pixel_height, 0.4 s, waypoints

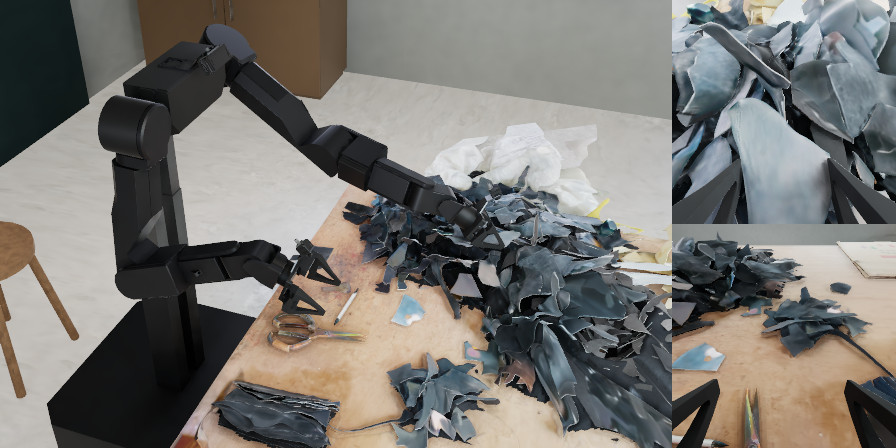R -18 1095 1329, 88 38 -29, -32 1 -95, 99. L 388 1125 1583, 79 62 -2, 7 -13 -99, 64. Camera 1257, 0 56 83, 100 0 0

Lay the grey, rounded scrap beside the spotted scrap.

R325297159499493509500 L494230156501501500494
